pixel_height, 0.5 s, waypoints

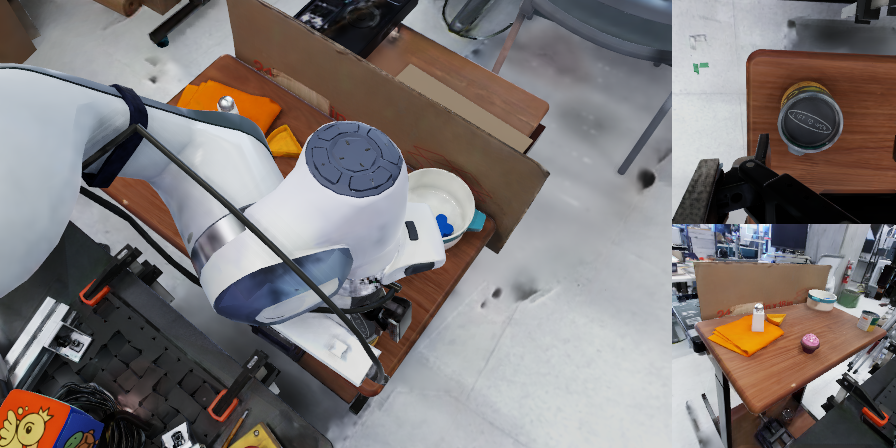R 19 667 211, 2 100 0, -83 2 55, 88. Camera 792, 0 90 44, 100 0 0

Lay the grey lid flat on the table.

R363312096501499502500
